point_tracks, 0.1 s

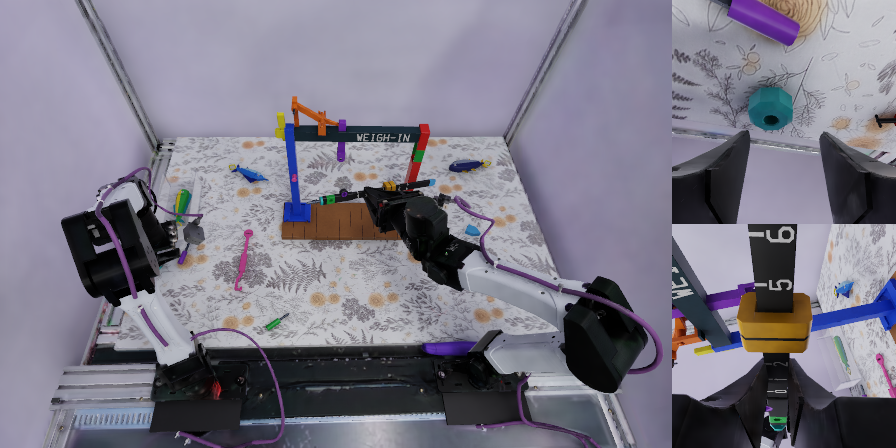R 77 -68 847, -31 -64 71, -3 75 66, 16. L -464 93 966, -2 59 81, 33 76 -55, 54. Camera 899, 2 -57 -82
0: (393.6, 228.5, 0.762)
1: (371.8, 186.8, 0.835)
2: (370.2, 199.8, 0.858)
10: (131.8, 233.9, 0.869)
11: (152.4, 273.3, 0.946)
12: (150.5, 249.4, 0.987)

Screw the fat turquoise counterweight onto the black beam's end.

0: (393.6, 228.5, 0.762)
1: (371.4, 189.7, 0.840)
2: (370.6, 197.0, 0.853)
10: (133.7, 234.8, 0.882)
11: (154.4, 272.7, 0.961)
12: (151.9, 248.6, 1.000)
